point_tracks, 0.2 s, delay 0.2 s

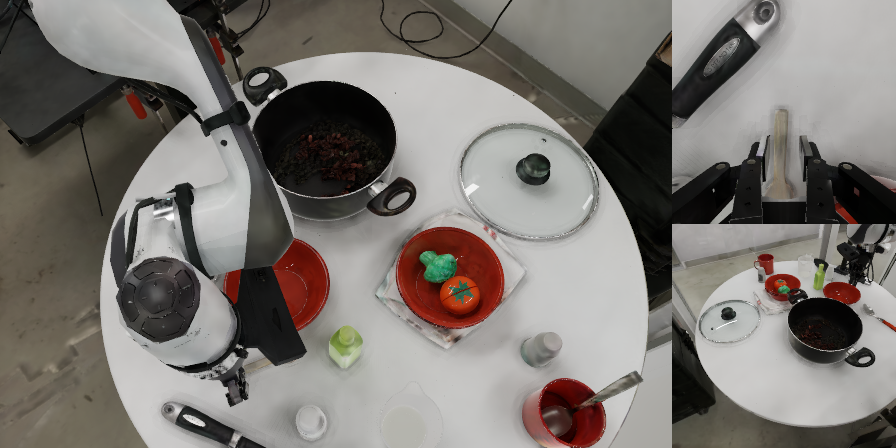R -148 210 731, 2 44 90, -40 -82 40, 30. Camera 774, -1 -46 -89
0: (216.2, 349.8, 0.623)
1: (240.8, 383.1, 0.721)
2: (229.9, 351.1, 0.741)

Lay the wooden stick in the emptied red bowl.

0: (219.2, 349.3, 0.624)
1: (241.9, 384.7, 0.720)
2: (231.8, 352.5, 0.741)
